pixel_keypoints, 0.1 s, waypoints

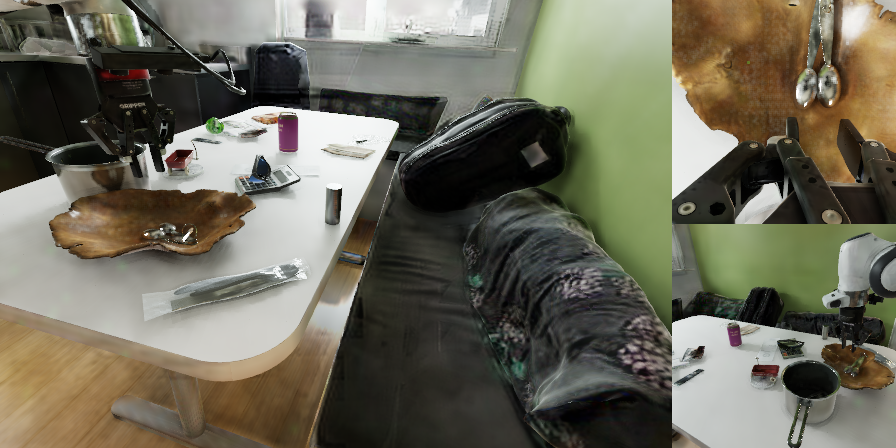R -319 -95 558, 8 92 39, -59 36 -72, 35. Camera 331, 6 -87 -49

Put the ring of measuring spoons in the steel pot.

R303332449340441453311455455
